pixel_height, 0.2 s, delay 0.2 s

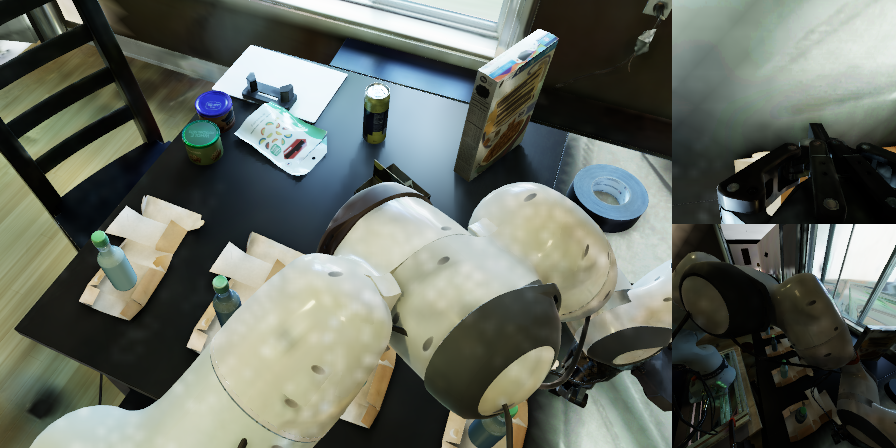R 385 935 313, -21 98 -8, -38 -15 -91, 0. Camera 955, 0 81 58, 100 0 0

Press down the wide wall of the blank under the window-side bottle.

R542375042502502498501
